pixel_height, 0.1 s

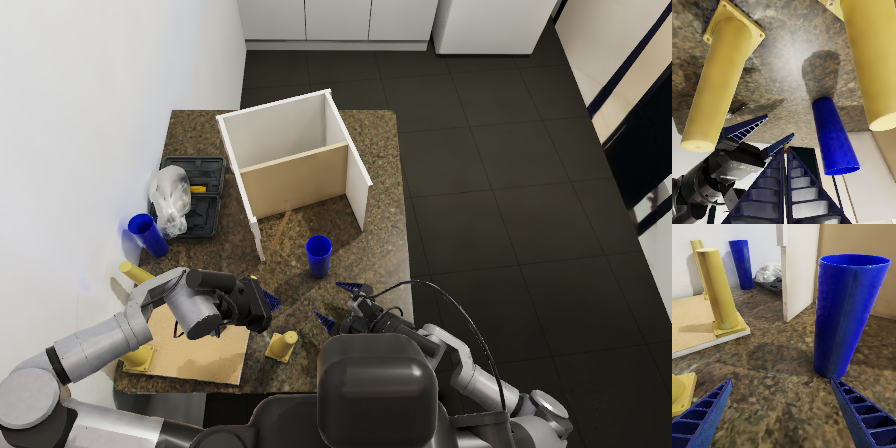R 1 1100 407, -81 23 55, 56 1 83, 94. L -117 1003 358, 42 86 27, -42 -8 90, 5. Camera 1172, 2 87 50, 100 -2 0

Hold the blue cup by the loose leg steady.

R331288078501505500501 L278298179503496494495
